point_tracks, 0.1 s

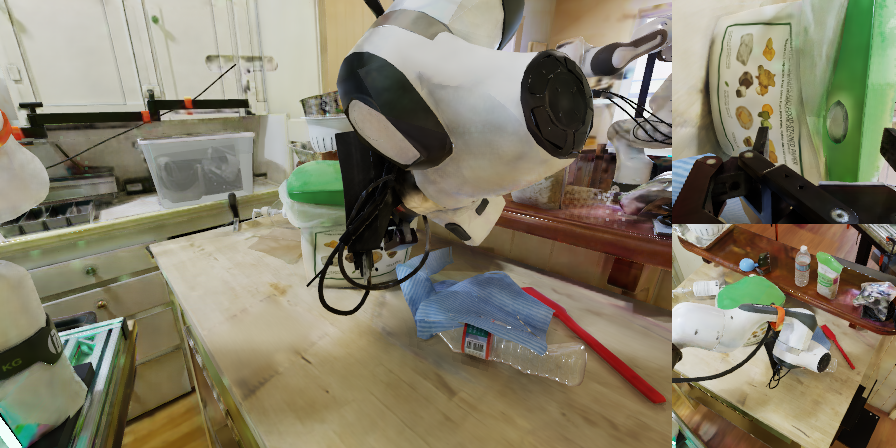R 66 -28 540, -23 14 96, -10 -99 12, 83. Camera 347, -4 -94 -33
0: (408.5, 189.0, 0.425)
1: (379.7, 238.2, 0.534)
2: (372.6, 176.6, 0.546)

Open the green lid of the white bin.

0: (406.7, 184.6, 0.442)
1: (381.9, 230.9, 0.554)
2: (373.0, 171.2, 0.563)
